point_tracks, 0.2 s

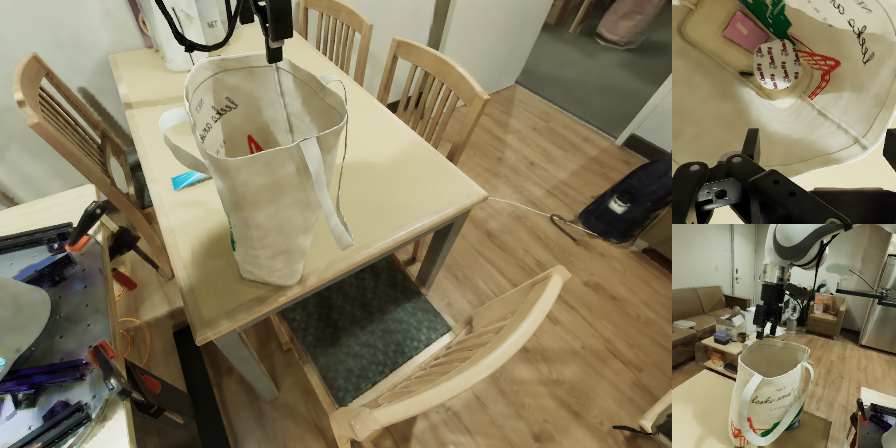R -107 -257 461, -12 48 87, -50 -78 36, 88. Camera 605, 1 -62 -78
0: (250.8, -63.4, 0.356)
1: (277.0, 65.5, 0.441)
2: (245.1, 21.1, 0.480)

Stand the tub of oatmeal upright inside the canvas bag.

0: (257.2, -65.9, 0.353)
1: (282.0, 65.3, 0.434)
2: (249.0, 22.3, 0.476)
